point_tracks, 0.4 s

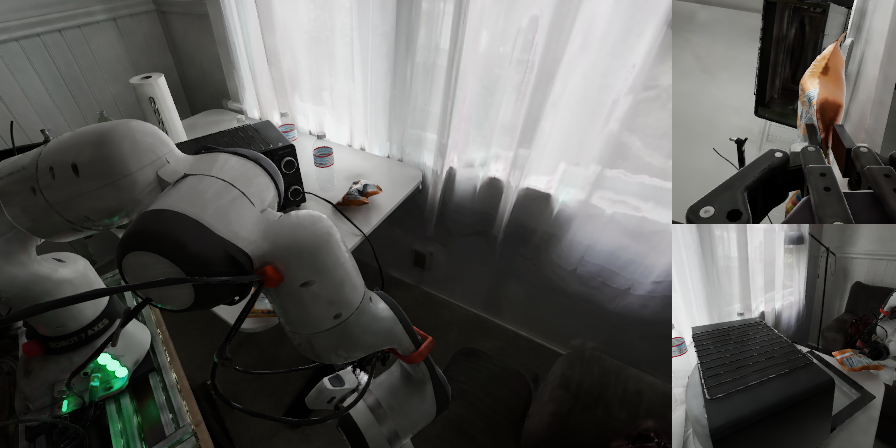R -77 174 757, -53 -67 53, 8 58 81, 16. Camera 640, -7 -77 -63
0: (329.1, 353.7, 0.694)
1: (298.6, 302.1, 0.742)
2: (301.4, 308.8, 0.772)

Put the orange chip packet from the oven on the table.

0: (326.1, 359.2, 0.697)
1: (294.4, 308.3, 0.743)
2: (297.1, 314.4, 0.772)
